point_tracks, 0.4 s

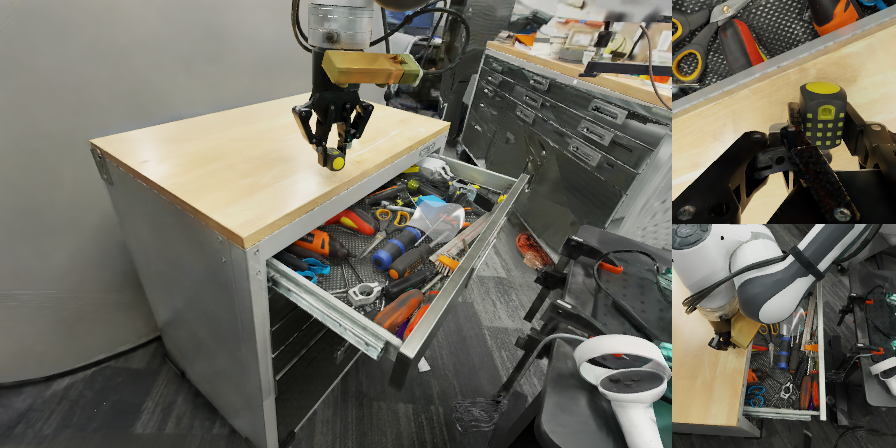R -8 -114 561, -7 82 57, -87 23 -43, 29. Camera 260, 7 -82 -57
0: (336.1, 83.0, 0.492)
1: (343.7, 155.5, 0.571)
2: (318.8, 159.5, 0.550)

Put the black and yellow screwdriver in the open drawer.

0: (334.2, 84.3, 0.493)
1: (334.8, 157.8, 0.566)
2: (324.4, 159.4, 0.557)
